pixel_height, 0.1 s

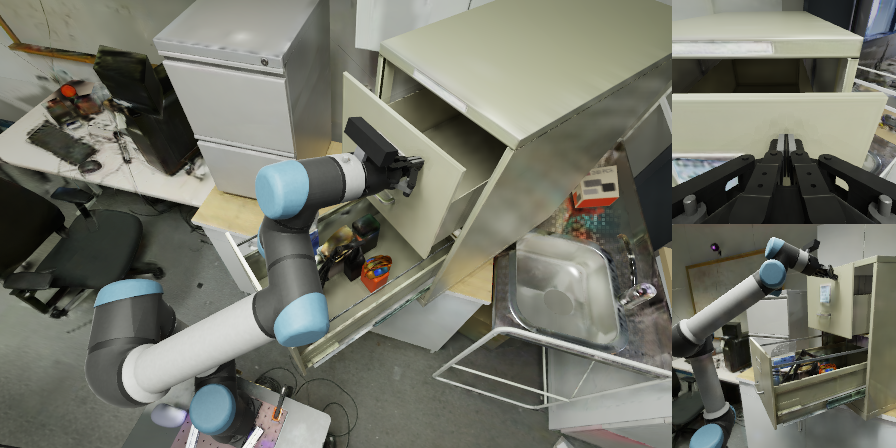R 142 445 443, 78 34 52, 55 0 -83, 1. Camera 1150, 0 82 57, 100 0 0

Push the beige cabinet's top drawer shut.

R421160705500500500499
